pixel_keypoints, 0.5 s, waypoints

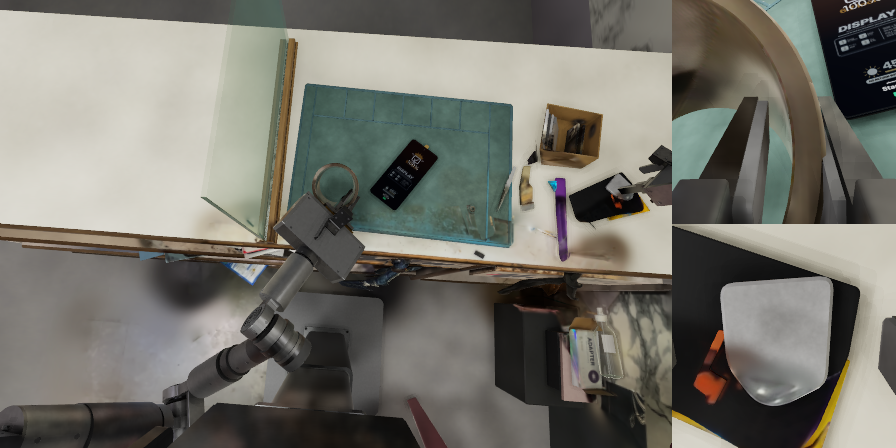R 625 -93 717, -11 6 99, 75 -65 12, 60. L 30 -52 693, 50 -67 55, 70 69 20, 11. Camera 997, 0 -20 -98

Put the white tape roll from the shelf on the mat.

R860414500787450500810416499 L493448490510407528501401535
